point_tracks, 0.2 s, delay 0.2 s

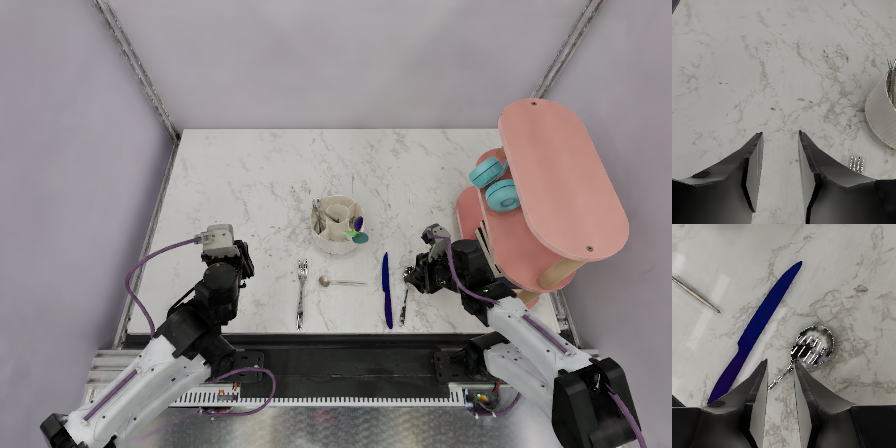R 197 130 949, -56 -19 81, 81 -31 49, 21. L -226 52 848, -7 -73 68, 99 -11 -2, 27. Camera 956, -1 -50 -87
0: (450.5, 290.2, 0.852)
1: (406.9, 277.8, 0.939)
2: (418.4, 271.8, 0.959)
10: (231.3, 291.3, 0.767)
11: (247.7, 245.4, 0.848)
12: (227.4, 247.7, 0.848)

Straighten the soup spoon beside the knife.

0: (447.1, 290.7, 0.838)
1: (413.3, 285.8, 0.947)
2: (429.3, 286.8, 0.959)
10: (231.3, 291.3, 0.767)
11: (247.7, 245.4, 0.848)
12: (227.3, 247.7, 0.848)
